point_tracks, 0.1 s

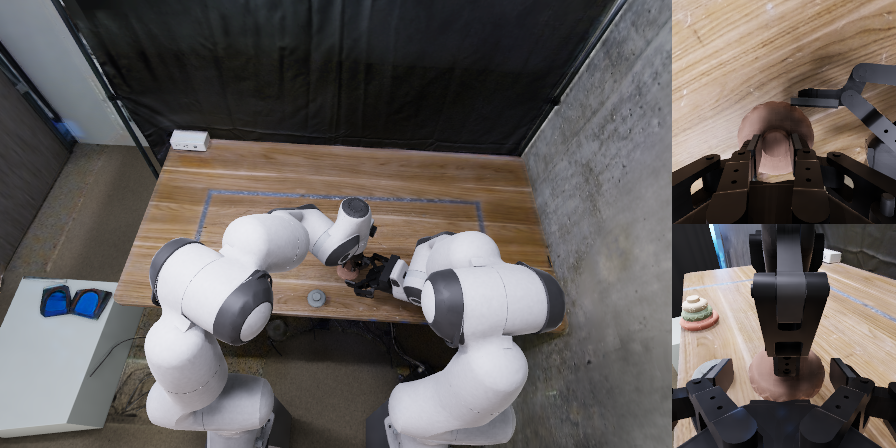R 57 147 1213, -83 -18 53, 47 -75 47, 85. L 41 130 1210, -2 52 85, 89 40 -22, 25. Camera 1215, 2 -52 -86
0: (388.0, 280.2, 1.149)
1: (346.5, 284.0, 1.188)
2: (361.2, 257.3, 1.238)
10: (351.0, 247.2, 1.108)
11: (355.2, 268.0, 1.205)
12: (342.5, 261.9, 1.215)

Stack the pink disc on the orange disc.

0: (384.0, 278.1, 1.164)
1: (343.5, 282.7, 1.205)
2: (357.9, 256.4, 1.254)
10: (350.9, 247.3, 1.108)
11: (351.7, 266.3, 1.208)
12: (345.9, 263.5, 1.213)
